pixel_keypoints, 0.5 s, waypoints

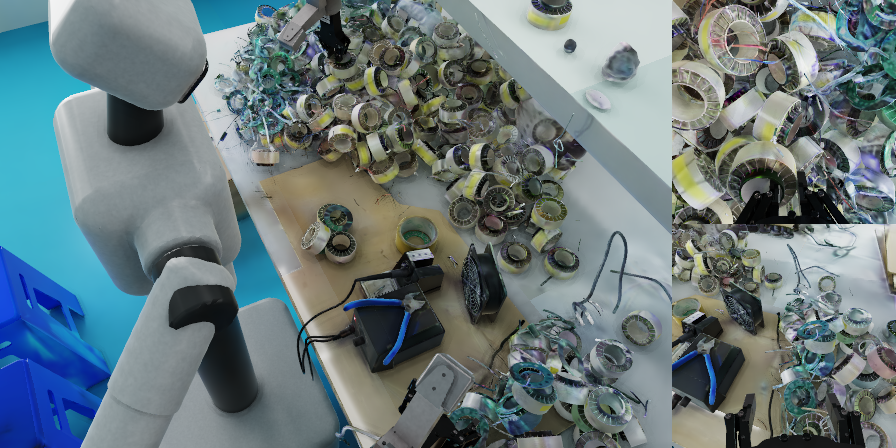R 154 249 762, 56 -12 82, 72 56 -41, 70. L -2 -406 1347, 10 51 85, -76 -51 39, 17. Camera 1018, 0 -60 -80

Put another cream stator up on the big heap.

L494189500496248498503253503
